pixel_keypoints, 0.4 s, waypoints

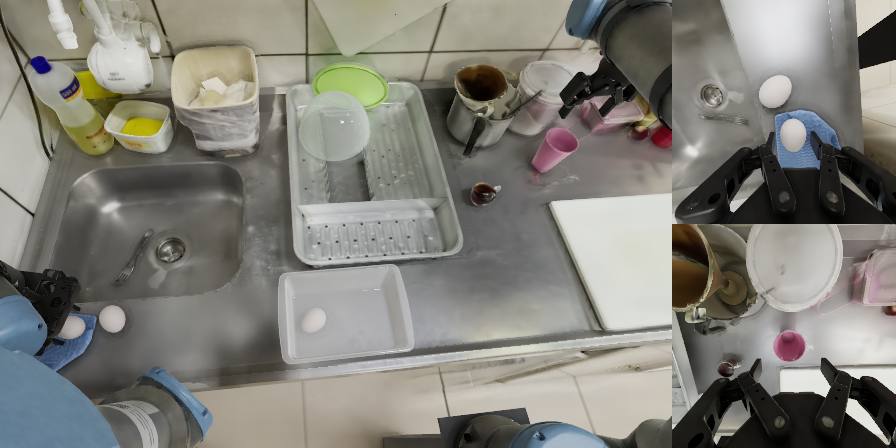R 529 -235 824, -6 49 87, 99 -7 10, 87. L -487 181 685, -6 49 87, -13 86 -49, 56. Camera 871, 6 -49 -87

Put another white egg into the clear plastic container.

R782269500719340500767337500 L192622516226677519241628507
